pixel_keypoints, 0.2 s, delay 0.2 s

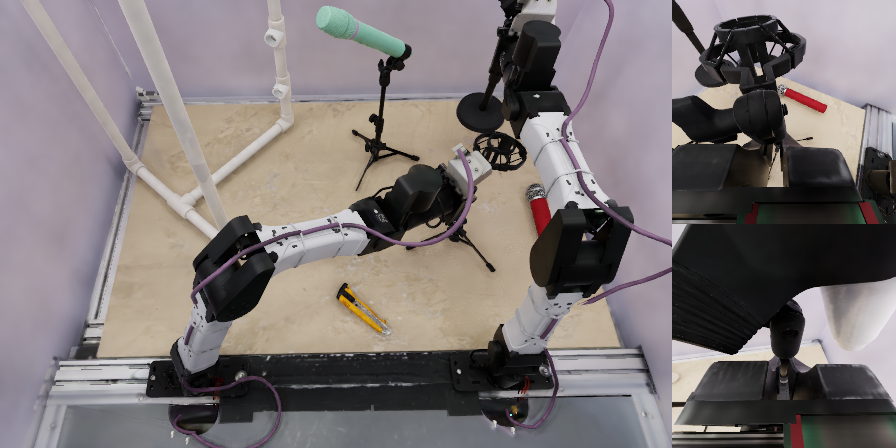R 335 -351 902, 13 -78 62, 99 10 -7, 10. L 260 -56 881, 84 -33 42, 51 75 -42, 9. Camera 964, 0 -48 -88

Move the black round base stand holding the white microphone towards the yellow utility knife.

R676283491665227486675227487 L584477510632459517626448513
